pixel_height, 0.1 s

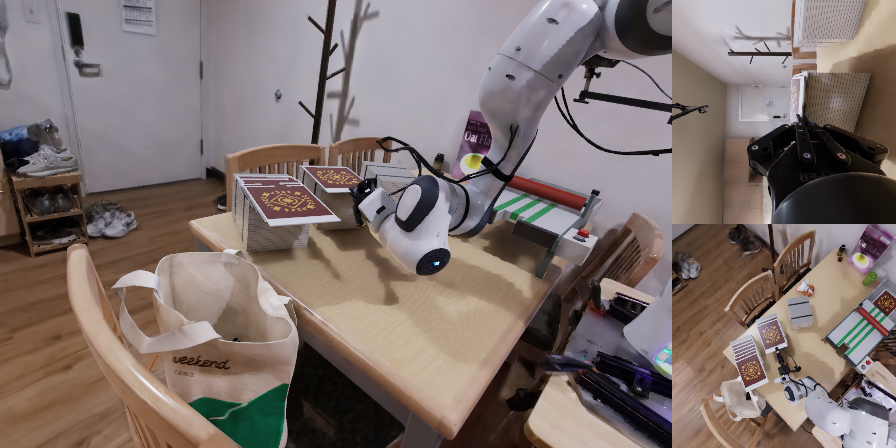R 95 307 865, -39 0 92, 1 100 0, 4. Camera 439, 7 42 90, 99 -15 0

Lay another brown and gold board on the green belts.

R358186152500500500496
